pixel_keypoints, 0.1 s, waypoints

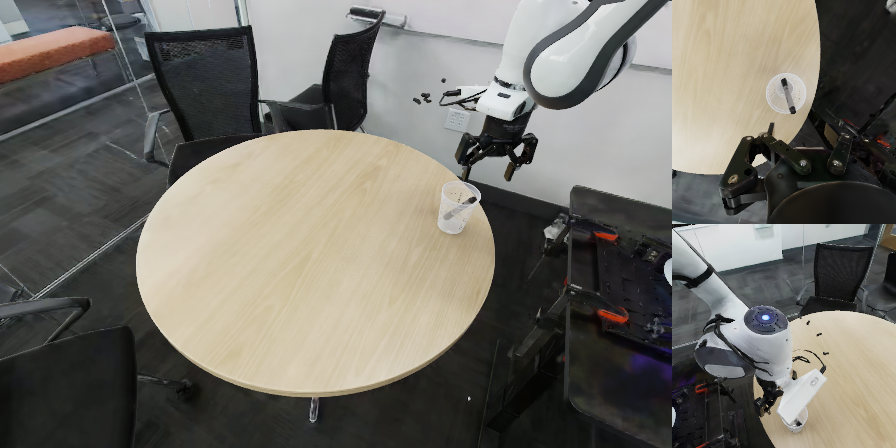R 326 -97 742, 0 74 68, 100 0 0, 88. Camera 636, 1 -71 -70

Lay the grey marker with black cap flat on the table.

R661359519619434514667432521
